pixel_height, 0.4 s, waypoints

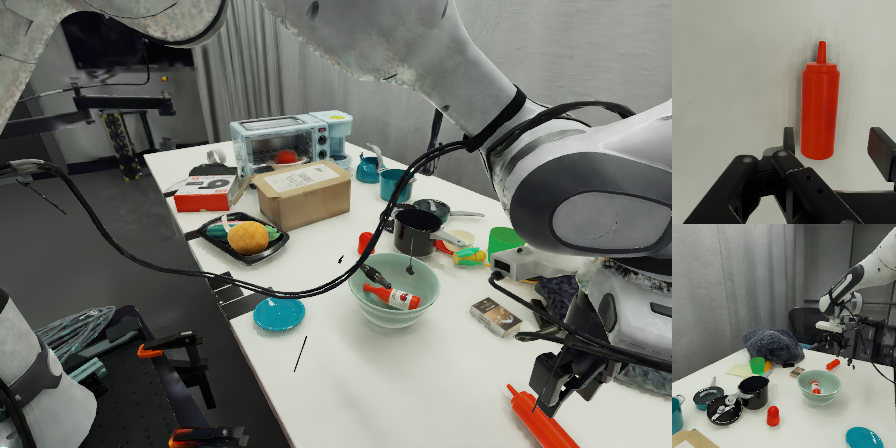R 281 381 232, 0 100 1, 95 -1 33, 58. Camera 470, 0 50 87, 100 0 0

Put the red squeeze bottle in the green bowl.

R551429016500502498500
